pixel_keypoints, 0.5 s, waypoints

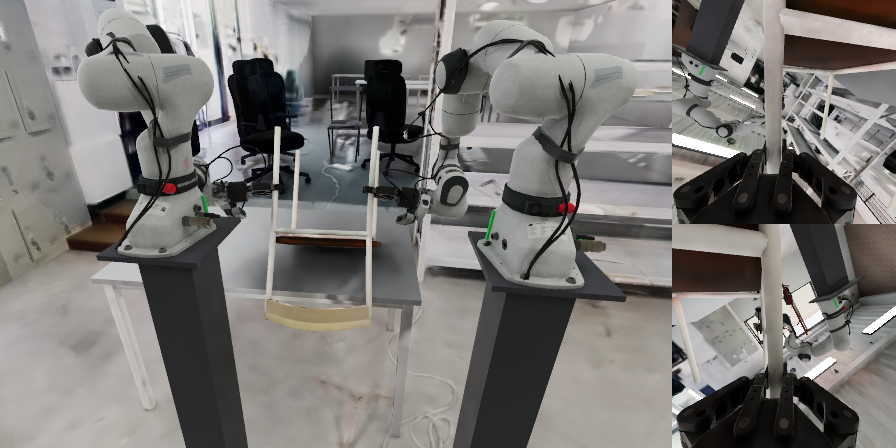R 107 -118 1260, -98 -18 -12, 14 -8 -99, 22. L -204 -129 1307, 99 -11 6, -5 11 99, 24. Camera 1476, 0 -91 -42

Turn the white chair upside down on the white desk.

R563469475529462463530461479 L407461478442456469441455487
